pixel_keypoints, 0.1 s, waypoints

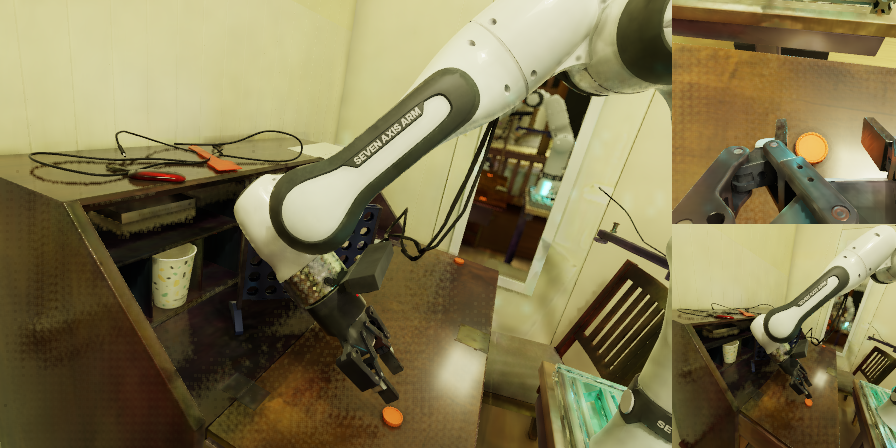R 84 230 552, 59 80 6, -27 27 -92, 58. Camera 439, 15 -93 -33

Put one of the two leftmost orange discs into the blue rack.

R502645504554714503548765511
